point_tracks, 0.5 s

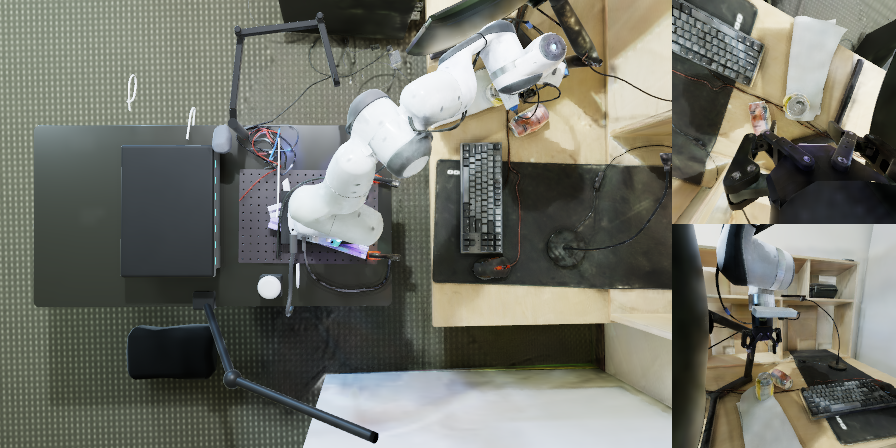R 514 -415 1748, 1 1 100, -42 -91 1, 88. Camera 1945, 0 0 -100
0: (523.6, 72.2, 1.628)
1: (518.7, 99.5, 1.748)
2: (503.2, 66.3, 1.749)

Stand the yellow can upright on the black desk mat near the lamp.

0: (515.5, 76.7, 1.674)
1: (511.3, 102.9, 1.794)
2: (496.1, 70.6, 1.795)
